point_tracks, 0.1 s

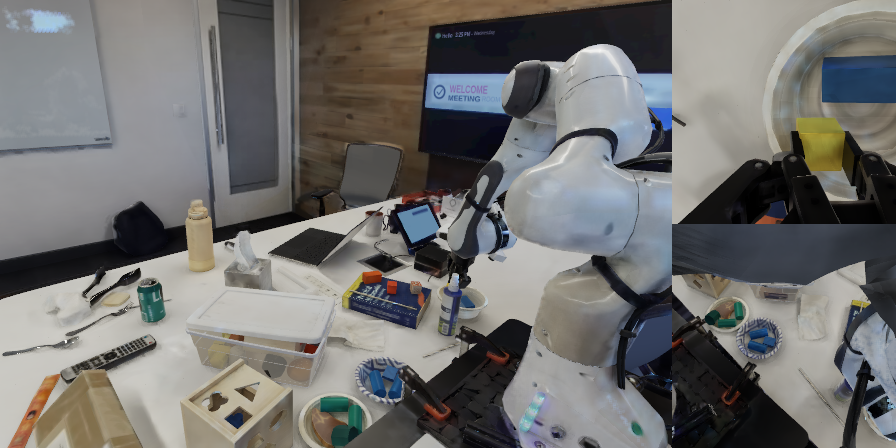R 375 200 1202, -5 83 55, 8 56 -83, 30. Camera 667, 4 -94 -35
0: (462.0, 257.2, 1.135)
1: (450.4, 281.2, 1.222)
2: (455.8, 292.1, 1.181)

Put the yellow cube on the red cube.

0: (461.7, 230.3, 1.094)
1: (451.6, 261.4, 1.164)
2: (453.7, 265.4, 1.147)
